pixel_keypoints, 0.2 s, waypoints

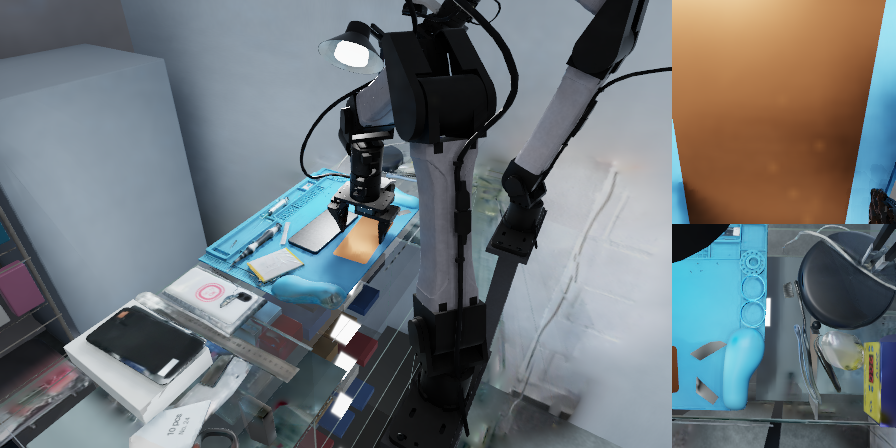R 183 -340 858, -41 59 70, 53 -47 71, 94. L 53 16 829, -1 80 60, 89 28 -36, 83. Camera 514, 0 -82 -57

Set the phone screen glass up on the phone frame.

L529436499549524500505503498
